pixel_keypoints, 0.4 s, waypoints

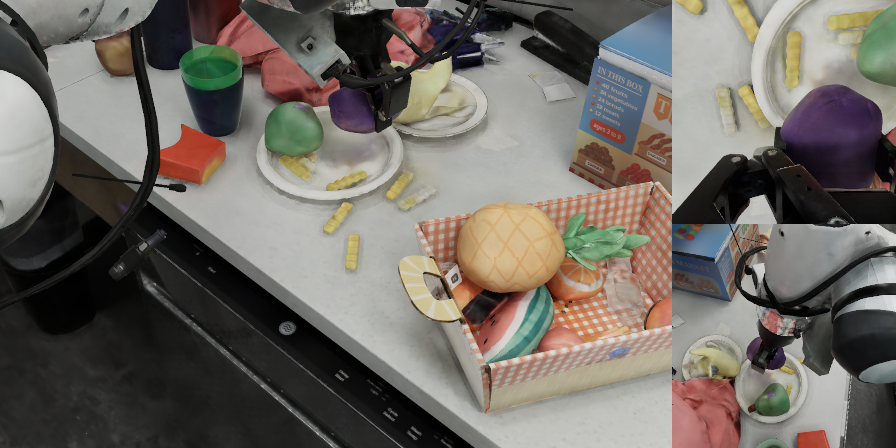R 34 -134 943, 9 58 81, -58 -63 52, 59. Camera 632, 0 -74 -67

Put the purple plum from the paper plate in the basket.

R563176368574320402540302370
